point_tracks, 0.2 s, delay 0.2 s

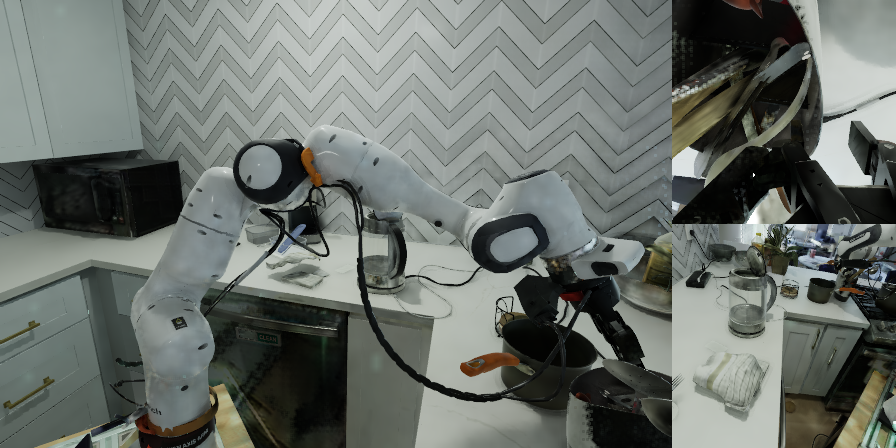R 477 223 597, 49 87 1, 28 -17 94, 36. Camera 549, 0 -96 -28
0: (594.6, 297.5, 0.596)
1: (639.2, 371.3, 0.571)
2: (623.0, 353.3, 0.623)

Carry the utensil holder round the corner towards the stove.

0: (544.3, 253.2, 0.600)
1: (585.3, 324.7, 0.576)
2: (573.6, 310.6, 0.628)
